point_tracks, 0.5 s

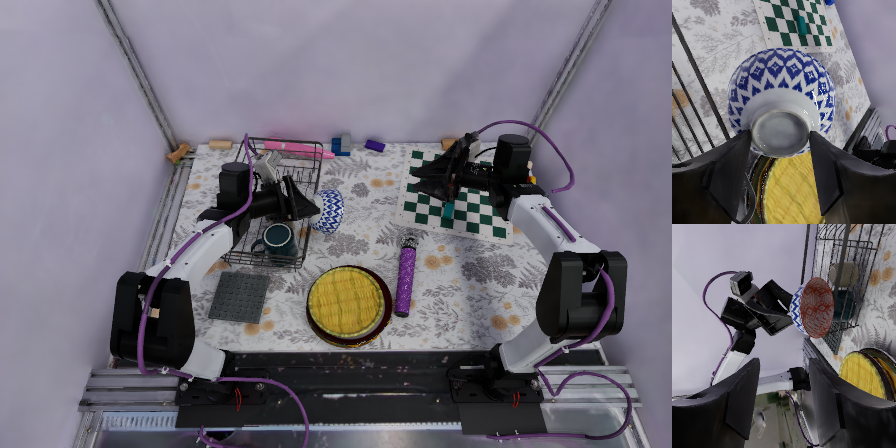R 185 -103 848, -89 -25 39, 21 54 81, 45. L -66 -36 897, 78 -23 59, 60 -3 -80, 50. Camera 917, 0 -57 -82
0: (474.1, 189.4, 0.801)
1: (418.4, 168.3, 0.821)
2: (419.2, 187.0, 0.874)
10: (263.0, 220.2, 0.827)
11: (316.4, 207.9, 0.869)
12: (300.3, 209.7, 0.926)

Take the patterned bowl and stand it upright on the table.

0: (453.7, 179.7, 0.803)
1: (397.7, 162.8, 0.799)
2: (396.0, 182.7, 0.851)
10: (277.5, 221.1, 0.818)
11: (328.2, 198.1, 0.833)
12: (324.4, 197.9, 0.862)
